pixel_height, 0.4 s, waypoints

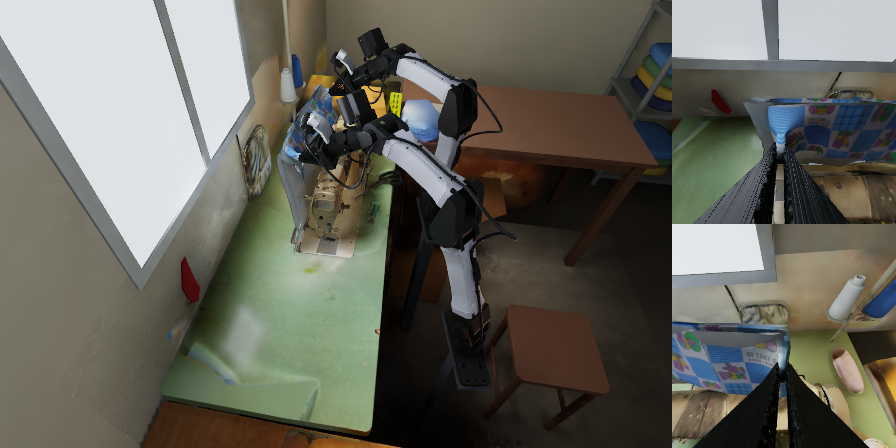R -11 617 1161, -82 55 16, 22 4 98, 9. L -82 604 799, -84 50 18, 20 -2 98, 8. Camera 964, 0 73 68, 100 0 0

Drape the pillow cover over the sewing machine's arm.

R349085362500493491491 L327152365495495488492
